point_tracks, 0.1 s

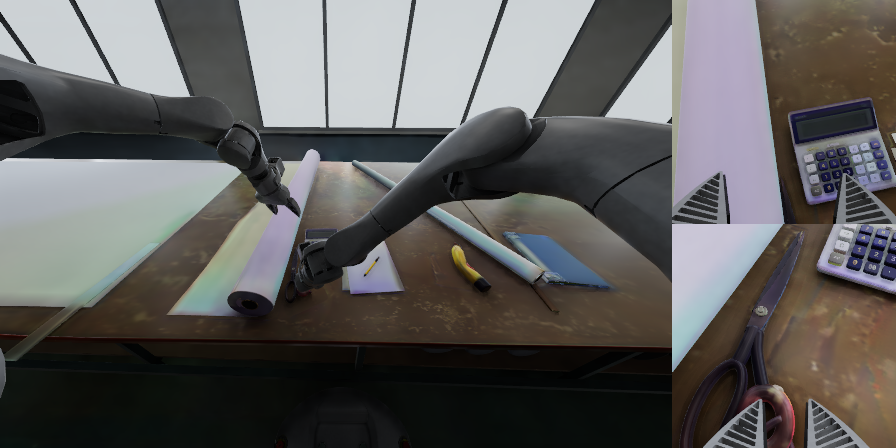R -108 217 714, -23 41 88, 91 -24 35, 29. L -188 -44 741, 9 41 91, 98 11 -14, 82. Base. Camera 639, 0 -81 -59
0: (310.8, 277.2, 0.608)
1: (300.5, 284.7, 0.705)
2: (313.3, 280.1, 0.723)
10: (275.5, 195.6, 0.632)
11: (299.9, 213.8, 0.734)
12: (274.7, 211.2, 0.748)
base: (0.000, 0.000, 0.000)

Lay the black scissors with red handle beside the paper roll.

0: (311.1, 277.7, 0.610)
1: (300.9, 285.2, 0.707)
2: (313.6, 280.6, 0.725)
10: (275.5, 195.5, 0.632)
11: (299.9, 213.8, 0.733)
12: (274.7, 211.2, 0.748)
